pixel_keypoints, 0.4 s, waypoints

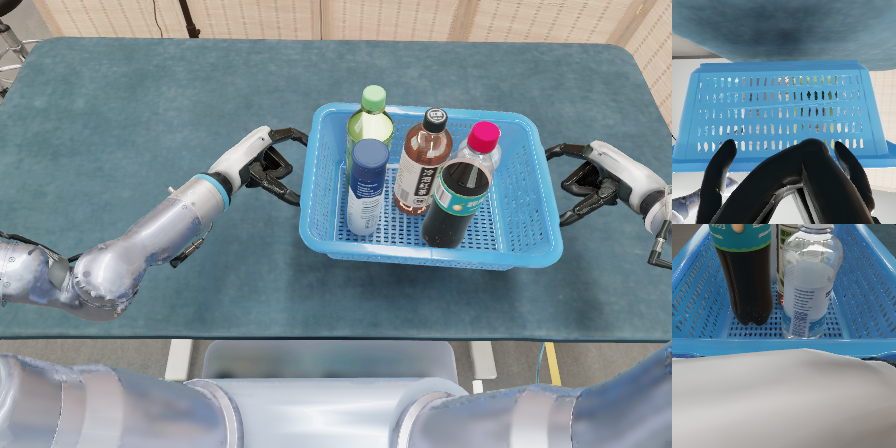R 303 -46 629, -85 21 48, 8 -86 51, 96, tips -16 77 132, -24 158 132, -27 83 82, -42 84 70, -57 82 62. L -39 -74 640, 98 15 16, 5 -87 50, 90, tips 21 76 133, 33 153 134, 32 80 79, 45 82 66, 61 82 59. Camera 666, 1 -51 -86

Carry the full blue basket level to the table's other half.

R749400501664488493651389490 L356412477444382478436479475t500501500i500499500l500500500
